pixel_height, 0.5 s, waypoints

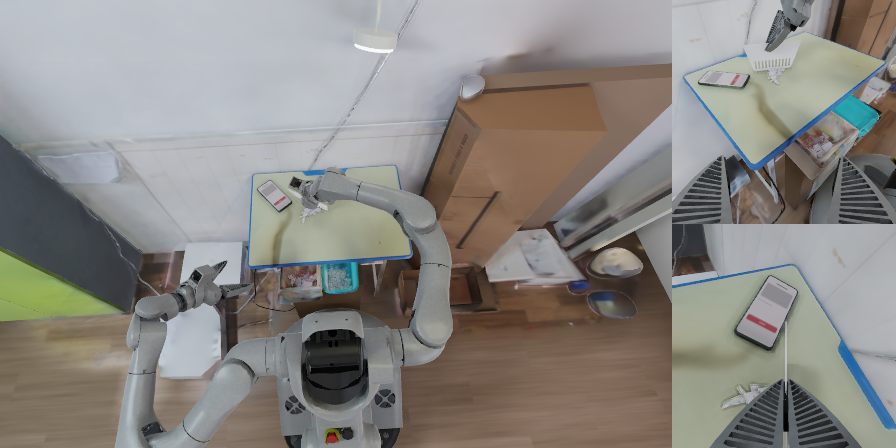R -152 1225 779, -28 84 46, 43 -31 85, 1. L -366 1176 437, 46 67 58, 78 0 -62, 119. Camera 1327, -2 88 47, 100 2 0

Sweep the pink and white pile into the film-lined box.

R299214097500482499499 L238274150
